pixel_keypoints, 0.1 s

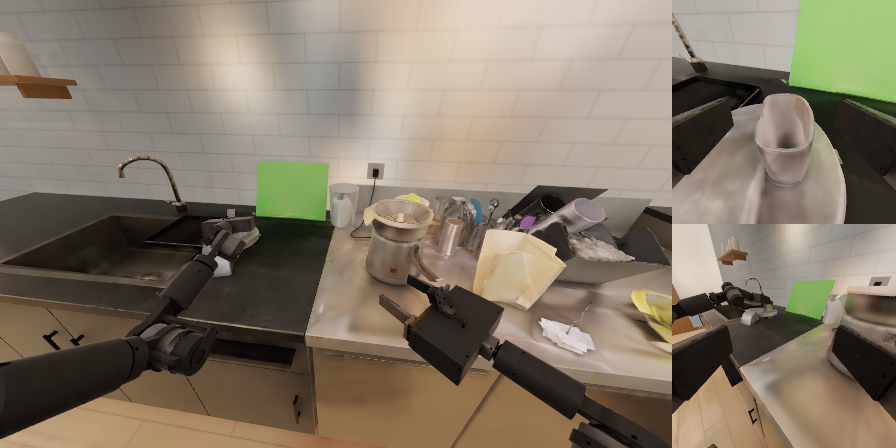R 134 142 459, -62 -30 72, 78 -30 55, 86. L -402 -13 897, -18 -15 97, 98 -9 17, 86. Base. Head 11 28. Camera 544, 1 -88 -48

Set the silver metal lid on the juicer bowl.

R622655500 L397508526417500522391502524 B500500500
